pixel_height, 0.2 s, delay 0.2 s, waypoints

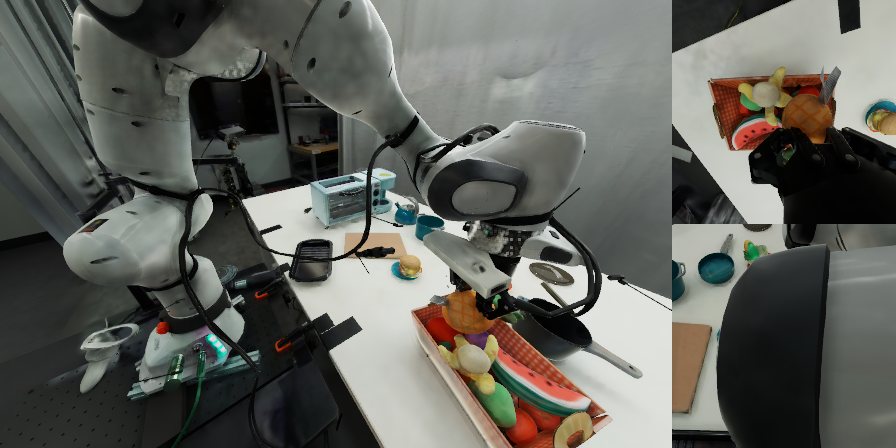R 258 373 277, -1 100 0, -26 0 97, 36. Camera 527, -2 49 87, 100 5 0

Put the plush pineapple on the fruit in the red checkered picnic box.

R469316131500501499465
